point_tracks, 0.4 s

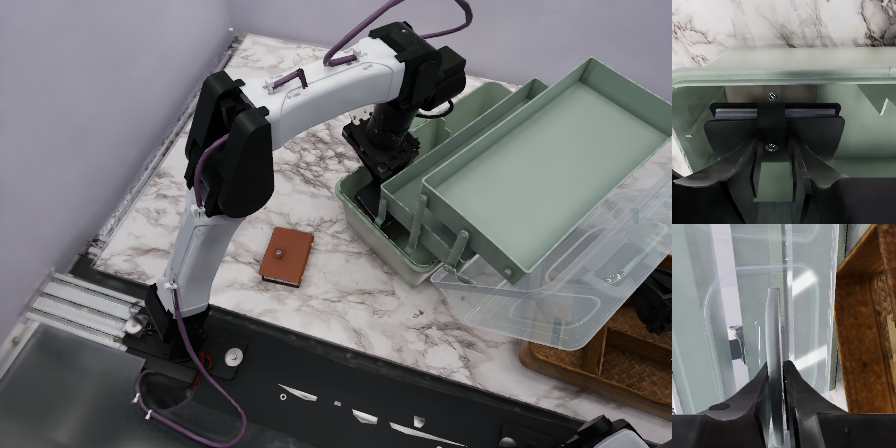R 422 60 616, -18 -74 65, 11 64 76, 7. L 81 -83 741, -15 32 93, 77 -55 31, 19. Camera 714, -1 -52 -85
0: (693.6, 343.8, 0.537)
1: (637.1, 260.7, 0.605)
2: (629.2, 271.7, 0.626)
10: (404.4, 140.2, 0.629)
11: (391.8, 169.6, 0.747)
12: (374.7, 181.4, 0.735)

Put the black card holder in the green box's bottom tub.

0: (693.4, 343.9, 0.537)
1: (635.8, 262.3, 0.608)
2: (630.1, 270.4, 0.623)
10: (398.2, 147.8, 0.658)
11: (391.1, 185.8, 0.769)
12: (379.3, 194.0, 0.760)
